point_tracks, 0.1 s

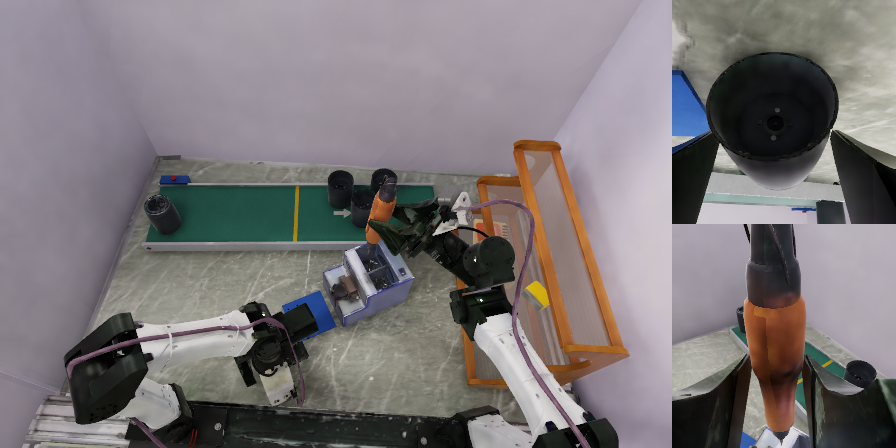R 86 -19 748, -78 -62 9, 58 -67 47, 38. L -163 267 948, -8 42 91, -89 38 -25, 89. Camera 985, 2 -54 -84
0: (436.6, 255.0, 0.737)
1: (375.1, 224.4, 0.734)
2: (391.8, 203.6, 0.761)
10: (261.0, 330.2, 0.840)
11: (243.1, 350.5, 0.935)
12: (287.1, 329.4, 0.962)

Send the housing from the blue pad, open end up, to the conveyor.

0: (436.6, 255.0, 0.737)
1: (377.7, 221.2, 0.738)
2: (389.4, 206.6, 0.757)
10: (261.3, 330.6, 0.843)
11: (243.4, 350.7, 0.938)
12: (285.9, 329.8, 0.966)
